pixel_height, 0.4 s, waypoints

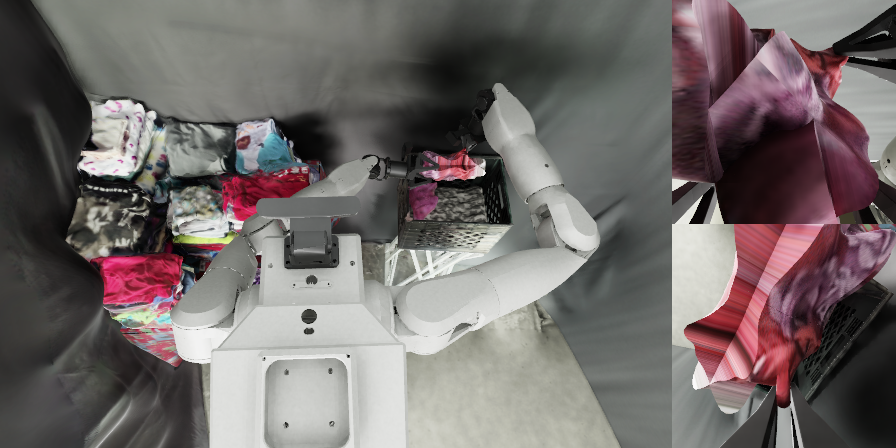R 439 992 811, -3 100 -2, -45 1 89, 9. L 329 1058 754, 99 5 -10, 4 -99 -10, 89. Camera 1525, 0 88 47, 100 0 0

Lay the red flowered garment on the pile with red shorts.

R468147533500500500491 L432173468500501499445
